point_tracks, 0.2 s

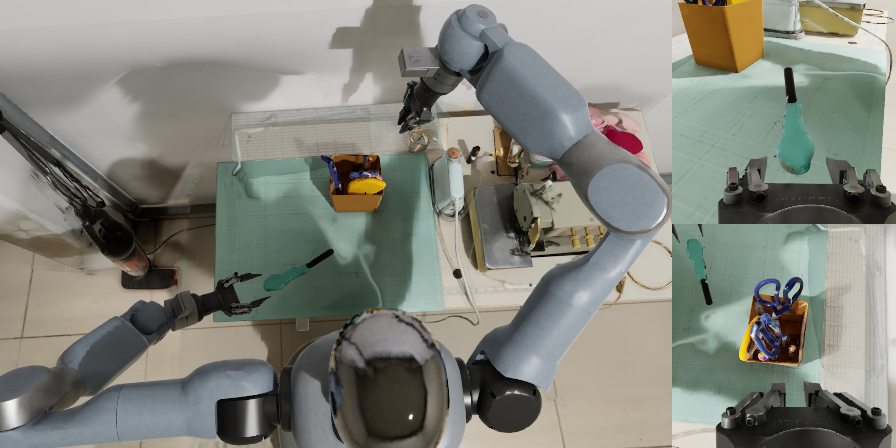R 144 -213 1062, -25 31 92, -13 -95 29, 18. L -189 162 1252, 79 -20 57, 41 87 -27, 62. Camera 1267, -1 -29 -96
0: (424.0, 96.8, 0.952)
1: (402.9, 134.9, 1.057)
2: (400.0, 119.2, 1.068)
10: (219.7, 300.0, 1.183)
11: (268.9, 301.0, 1.241)
12: (257.1, 272.4, 1.263)

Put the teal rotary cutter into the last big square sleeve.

0: (423.9, 96.7, 0.952)
1: (402.9, 134.9, 1.057)
2: (399.9, 119.0, 1.068)
10: (224.7, 298.5, 1.190)
11: (273.2, 299.3, 1.248)
12: (261.6, 271.3, 1.270)
